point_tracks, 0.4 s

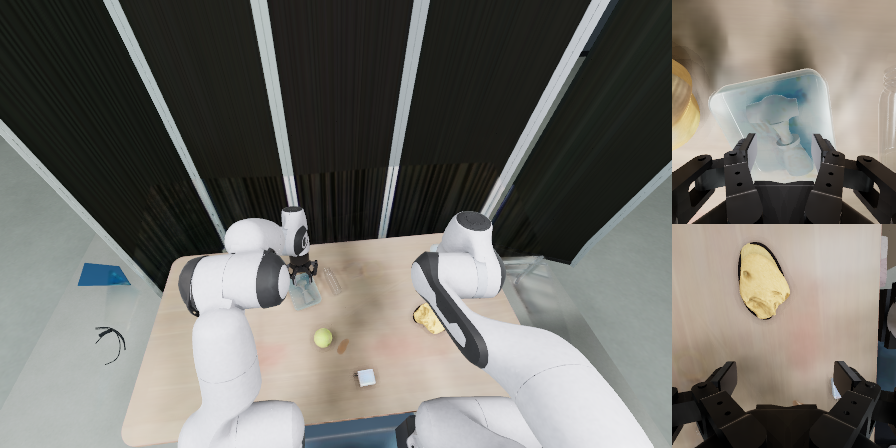R 291 202 878, 1 64 77, 1 77 -64, 85. L -134 229 1201, 5 85 52, 99 -11 9, 50. Camera 1112, -1 -65 -76
0: (446.2, 271.6, 0.786)
1: (431.2, 277.0, 0.911)
2: (439.0, 309.7, 0.844)
10: (299.3, 257.1, 1.139)
11: (311.2, 279.9, 1.204)
12: (293.9, 282.0, 1.198)

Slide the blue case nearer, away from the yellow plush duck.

10: (299.7, 259.8, 1.151)
11: (311.5, 282.2, 1.216)
12: (294.3, 284.3, 1.210)
